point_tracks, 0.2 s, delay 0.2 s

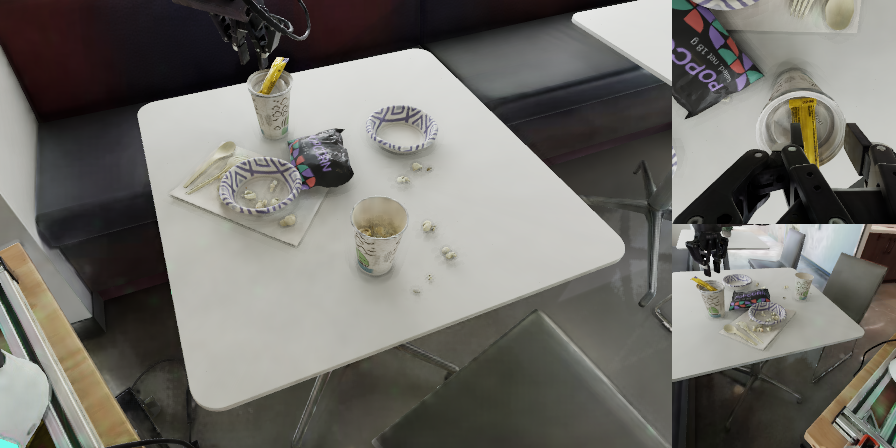R -154 -308 867, 3 58 81, -90 -34 27, 37. Camera 637, 0 -66 -75
0: (241.3, -3.7, 0.769)
1: (266.8, 62.9, 0.859)
2: (240.8, 55.6, 0.874)

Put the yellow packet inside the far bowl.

0: (255.0, 3.8, 0.802)
1: (278.3, 67.6, 0.891)
2: (252.3, 61.9, 0.904)
